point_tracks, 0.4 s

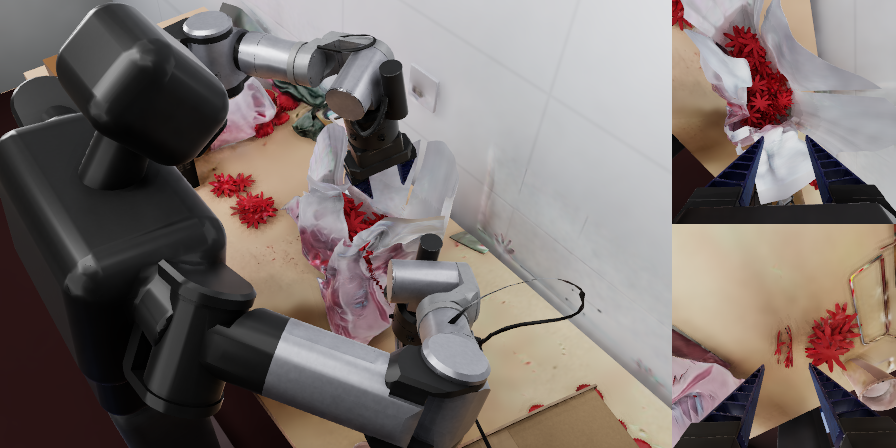R 122 273 1174, 0 65 76, 0 76 -65, 65. L 94 -70 1214, 18 52 84, 91 -41 6, 63. Camera 1141, 0 -66 -75
0: (408.7, 340.6, 1.083)
1: (401.7, 353.7, 1.202)
2: (404.7, 396.2, 1.147)
10: (378.1, 147.2, 1.114)
11: (406.3, 177.8, 1.216)
12: (366.2, 195.8, 1.212)

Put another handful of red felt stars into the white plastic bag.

0: (407.8, 345.5, 1.091)
1: (400.7, 358.5, 1.210)
2: (403.6, 400.5, 1.155)
10: (378.1, 147.2, 1.114)
11: (406.5, 177.6, 1.216)
12: (365.9, 195.9, 1.212)
